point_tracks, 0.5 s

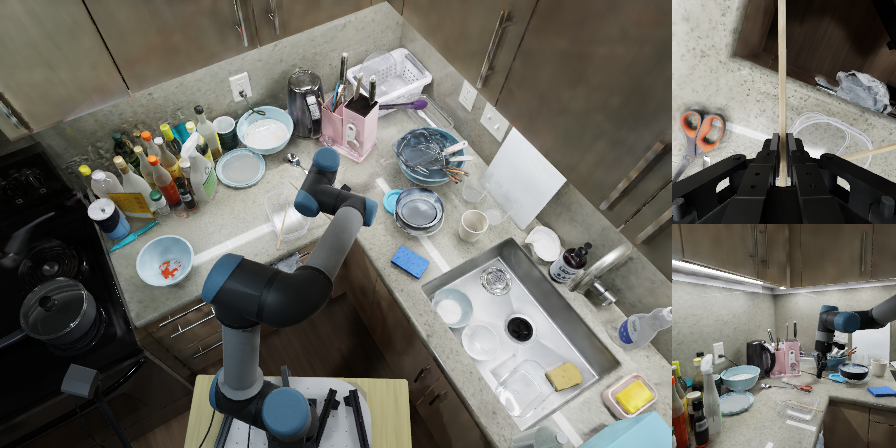R -60 -60 1544, -12 42 90, -63 67 -40, 6. Camera 1450, 0 -51 -86
0: (321.3, 188.3, 1.436)
1: (320.5, 203.5, 1.549)
2: (315.5, 208.5, 1.539)

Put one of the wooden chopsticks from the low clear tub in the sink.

0: (367.5, 211.5, 1.428)
1: (363.2, 225.8, 1.540)
2: (359.4, 229.8, 1.532)
